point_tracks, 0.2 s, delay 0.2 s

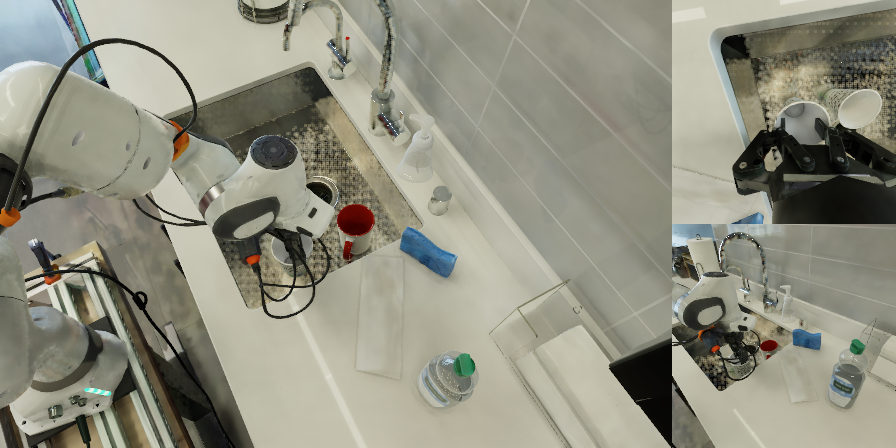R -92 52 1008, 0 47 88, -34 -83 44, 56. Camera 895, 0 -47 -88
0: (287.3, 221.7, 0.902)
1: (298.1, 263.8, 0.992)
2: (287.5, 233.2, 1.025)

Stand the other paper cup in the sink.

0: (289.2, 227.7, 0.924)
1: (299.8, 268.4, 1.013)
2: (289.3, 238.0, 1.047)
